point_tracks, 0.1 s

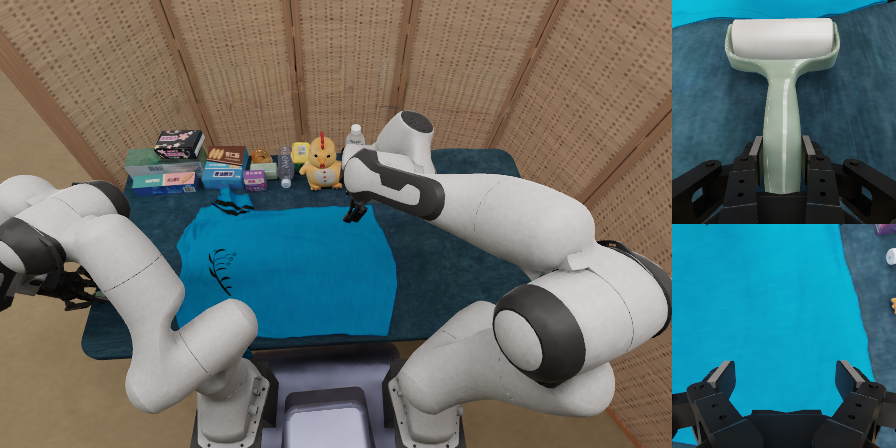R 34 -47 1008, -37 46 81, 11 -84 53, 77. L -676 203 1132, 70 34 63, 7 84 -53, 27. Camera 1094, 0 -53 -85
0: (369.4, 180.4, 0.912)
1: (347.1, 221.3, 0.983)
2: (350.7, 191.0, 1.034)
10: (56.5, 283.4, 1.057)
11: (101.8, 301.3, 1.120)
12: (105.9, 286.0, 1.145)

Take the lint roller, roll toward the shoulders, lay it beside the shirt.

0: (369.4, 180.4, 0.912)
1: (347.1, 221.4, 0.983)
2: (350.7, 190.9, 1.034)
10: (56.4, 283.3, 1.057)
11: (102.5, 298.0, 1.125)
12: (104.9, 289.3, 1.140)
